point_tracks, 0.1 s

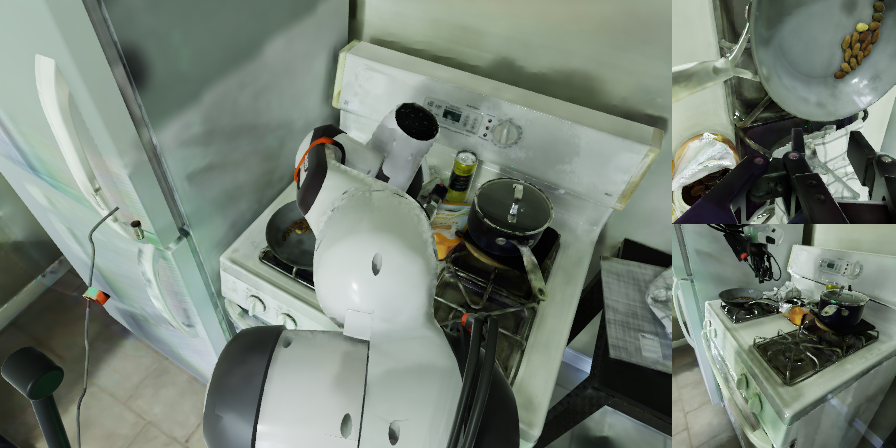R 39 -46 937, -22 30 93, -76 -65 3, 38. Camera 853, 0 -65 -76
0: (370.5, 180.7, 0.826)
1: (364.3, 211.3, 0.936)
2: (343.7, 193.8, 0.938)

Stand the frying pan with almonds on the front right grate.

0: (366.9, 203.5, 0.775)
1: (356.6, 232.7, 0.885)
2: (341.1, 208.8, 0.890)
